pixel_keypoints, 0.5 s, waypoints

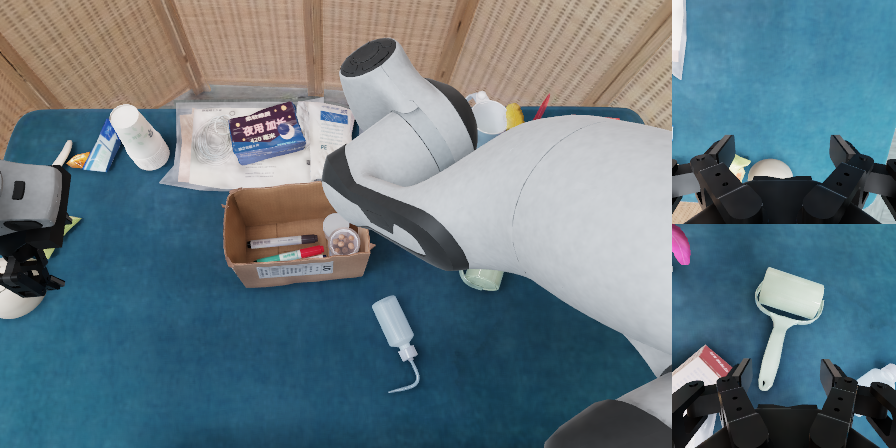R 161 -23 771, 39 50 77, -13 86 -49, 61. L -385 38 641, -1 37 93, 10 93 -36, 85. Camera 872, 1 -36 -93

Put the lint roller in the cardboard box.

R568439597594464578582525592 L169493500221598499230488501
